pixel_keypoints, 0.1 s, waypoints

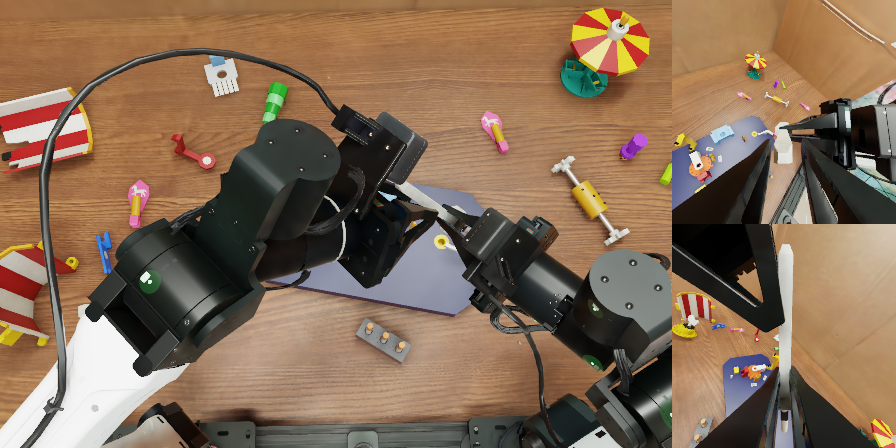R 114 -6 576, -68 -58 45, 59 -79 -14, 9. L 73 -13 530, 77 -17 61, 59 55 -59, 32. Camera 886, 0 -33 -94

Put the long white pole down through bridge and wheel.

R711604498606503499618480502 L488504514607494512566448516
